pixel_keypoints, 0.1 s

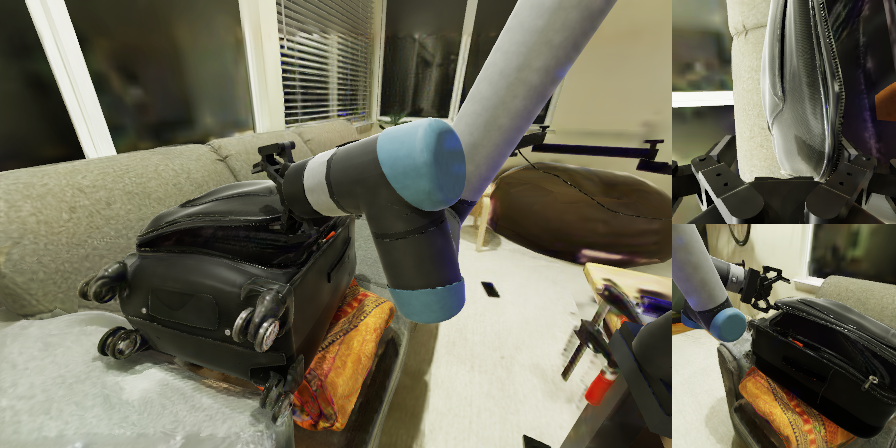R -113 -42 436, -67 3 74, 26 94 20, 85. Camera 610, -1 -90 -43

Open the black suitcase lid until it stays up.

R468388492412361484434462493
